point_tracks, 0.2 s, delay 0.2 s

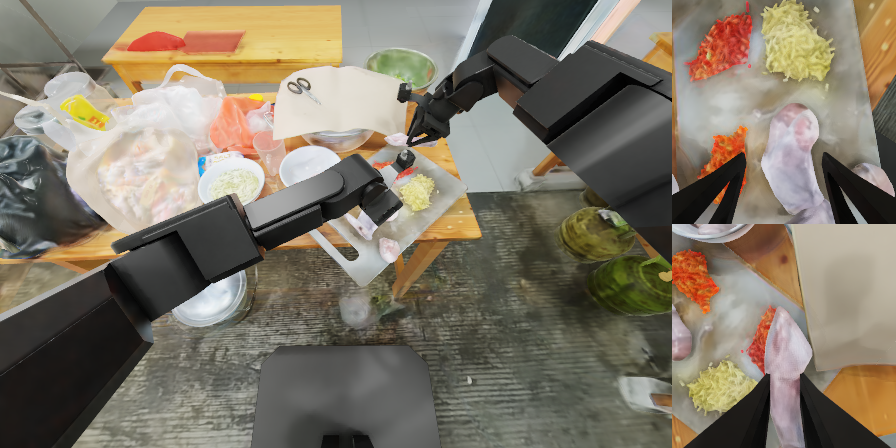R 185 -209 629, -42 38 82, 17 -86 48, 23. L 97 -48 580, 35 16 92, 58 73 -35, 66. Base. Camera 546, 0 -50 -87
0: (449.2, 101.7, 0.530)
1: (410.6, 145.5, 0.619)
2: (411.1, 133.4, 0.639)
10: (365.9, 187.5, 0.469)
11: (391.0, 216.7, 0.565)
12: (366.7, 190.2, 0.595)
base: (0.000, 0.000, 0.000)

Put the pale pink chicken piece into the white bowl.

0: (449.3, 101.8, 0.530)
1: (410.6, 144.1, 0.621)
2: (411.1, 134.6, 0.637)
10: (379.8, 197.3, 0.446)
11: (401.2, 222.7, 0.547)
12: (368.5, 200.6, 0.573)
